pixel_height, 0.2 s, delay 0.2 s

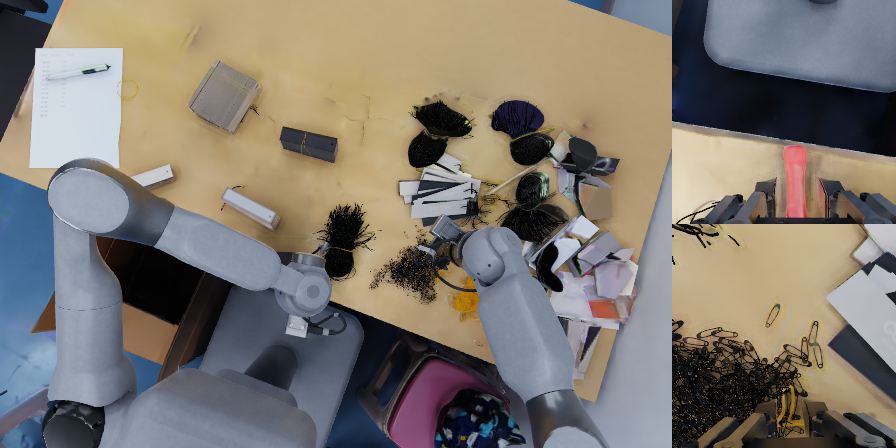R 228 1121 64, -14 98 10, 57 0 82, 16. L -52 1118 -21, 0 100 1, -98 0 19, 26. Camera 1137, 0 99 10, 100 0 0

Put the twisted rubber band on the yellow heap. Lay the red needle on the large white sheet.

R432246008500500500499 L312284010500500500498
